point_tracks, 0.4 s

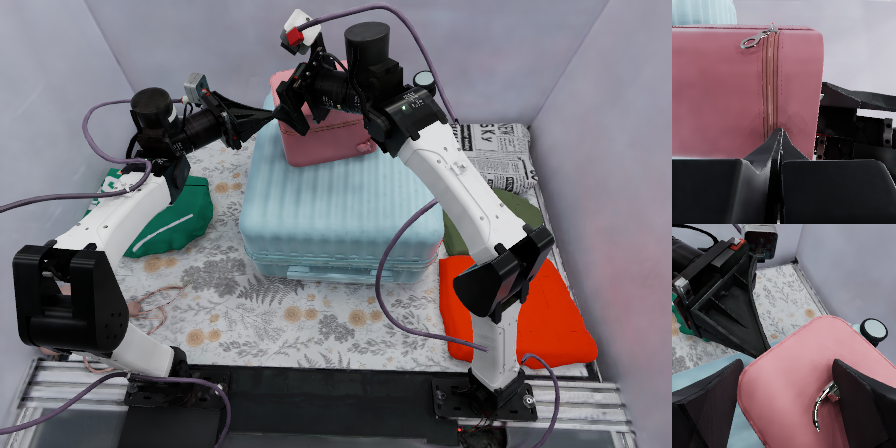R -84 -221 658, -85 -30 43, 45 -84 30, 74. L -126 -201 694, 80 -51 33, 1 -53 -85, 0. Camera 847, 1 -51 -86
0: (347.0, 107.9, 0.606)
1: (273.6, 116.7, 0.644)
2: (300.2, 76.3, 0.672)
10: (207.5, 142.4, 0.654)
11: (266.4, 109.5, 0.685)
12: (268.0, 118.0, 0.702)

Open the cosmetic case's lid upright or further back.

0: (362.0, 107.2, 0.607)
1: (297.4, 102.5, 0.660)
2: (315.1, 81.6, 0.675)
10: (214.6, 139.4, 0.655)
11: (275.5, 109.3, 0.683)
12: (276.7, 117.8, 0.700)
